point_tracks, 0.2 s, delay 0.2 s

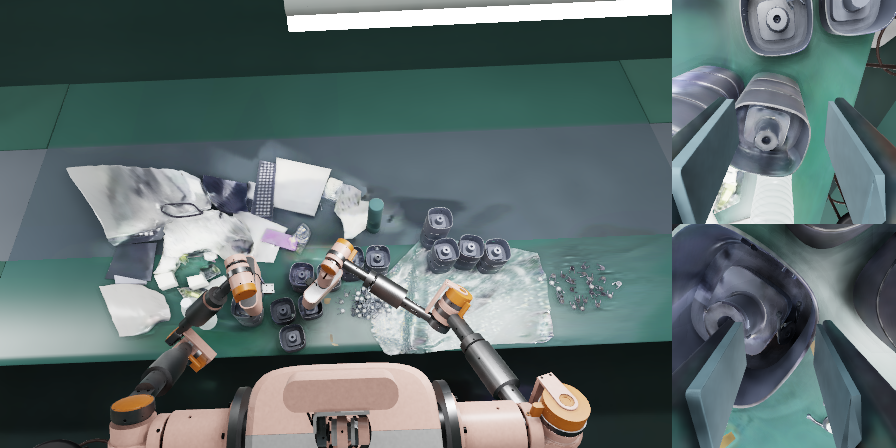R -62 250 1379, -16 45 88, 66 -62 43, 31. L -231 224 1224, 2 46 89, 14 88 -46, 39. Camera 1401, -2 -45 -89
0: (322.0, 287.2, 1.274)
1: (312.4, 303.7, 1.368)
2: (322.6, 293.3, 1.390)
10: (250.4, 285.8, 1.117)
11: (259.1, 308.5, 1.210)
12: (258.1, 289.6, 1.237)

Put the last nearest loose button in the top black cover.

0: (322.2, 286.7, 1.269)
1: (312.5, 303.2, 1.364)
2: (322.6, 292.9, 1.385)
10: (250.4, 285.7, 1.117)
11: (259.1, 308.4, 1.210)
12: (258.1, 289.6, 1.237)
